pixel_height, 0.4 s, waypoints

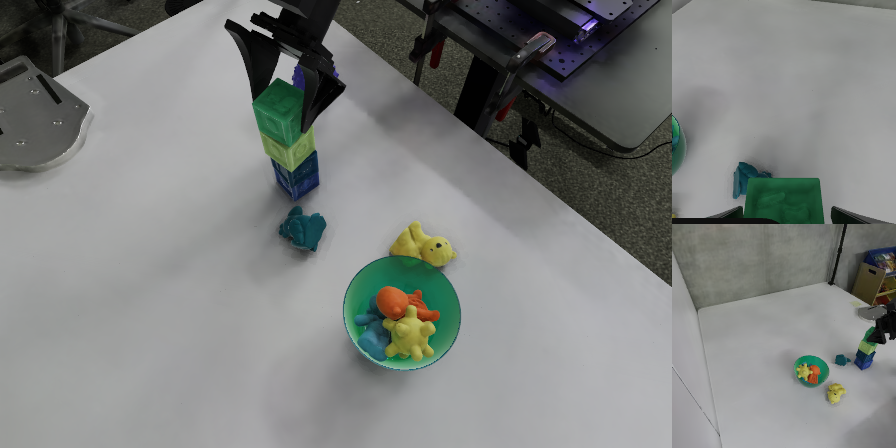R -74 439 386, -46 57 -68, -83 0 56, 74. Camera 627, -1 89 45, 100 1 0

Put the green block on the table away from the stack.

R283112187500500500493
